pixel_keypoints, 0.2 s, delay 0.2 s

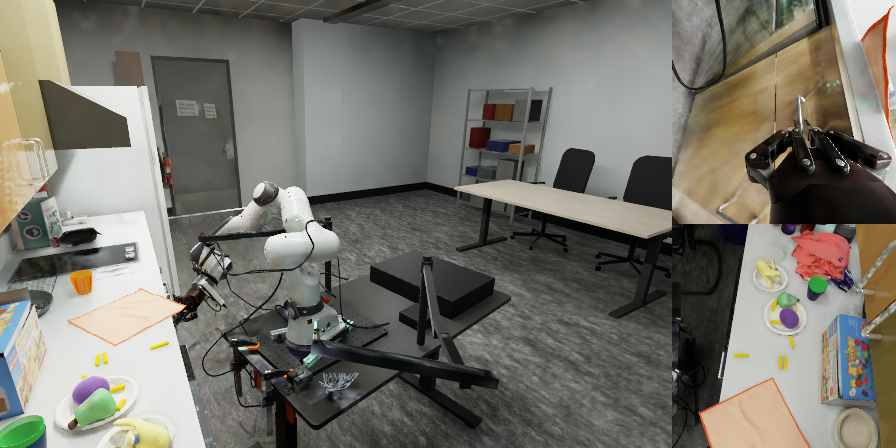R -645 394 1507, -35 64 -68, -43 -76 -49, 14. Camera 716, 0 -95 -30

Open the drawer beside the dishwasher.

R363610506348647504344642508
